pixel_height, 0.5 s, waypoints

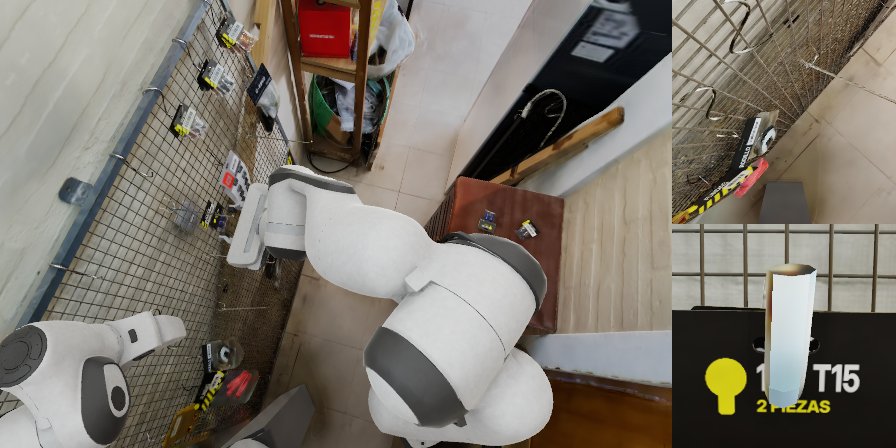R -269 790 270, -94 27 20, 21 0 98, 55. L -382 718 -20, 0 100 -2, 89 0 45, 78. Camera 1219, -2 95 32, 100 2 0

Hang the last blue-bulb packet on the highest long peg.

R250224434500499497501
